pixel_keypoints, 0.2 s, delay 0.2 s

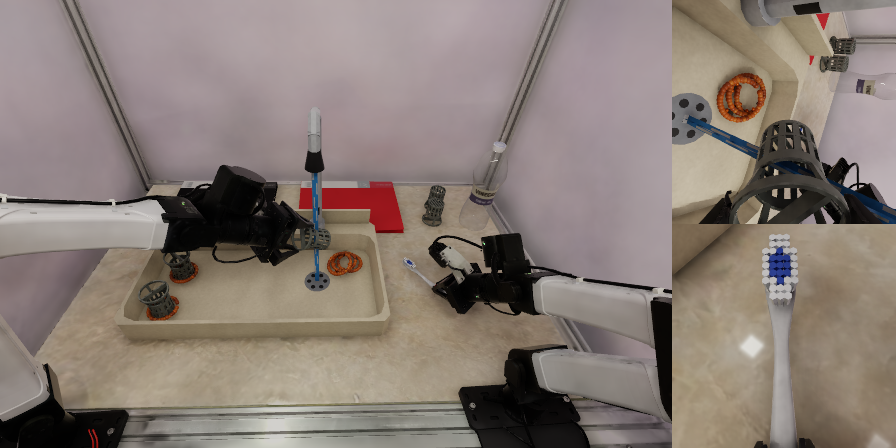R 239 147 748, -45 16 88, 75 -46 47, 12. L -72 26 666, 66 13 74, 49 -82 -29, 58. Camera 638, 2 -75 -66

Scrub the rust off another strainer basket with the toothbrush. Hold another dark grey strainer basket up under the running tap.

R643610511597617507602610501 L416509500469508509461529491
